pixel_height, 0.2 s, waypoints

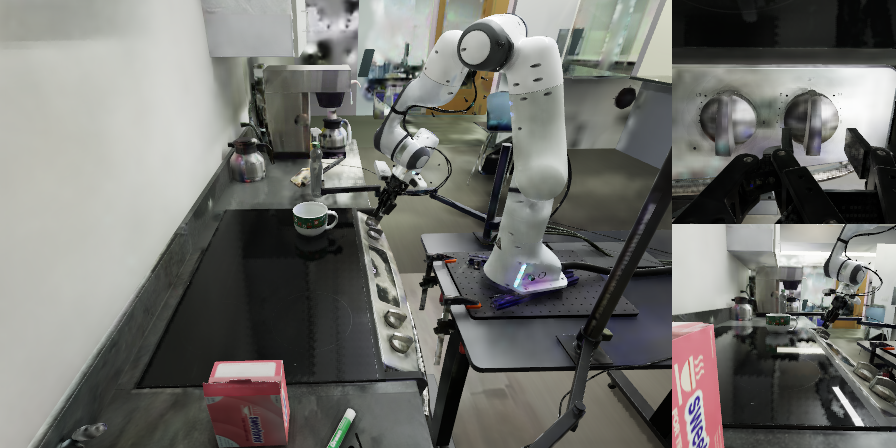R 158 641 1177, -46 89 -1, -3 0 100, 42. Camera 670, 0 50 87, 100 0 0

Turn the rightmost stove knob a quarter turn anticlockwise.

R376217019500499501501
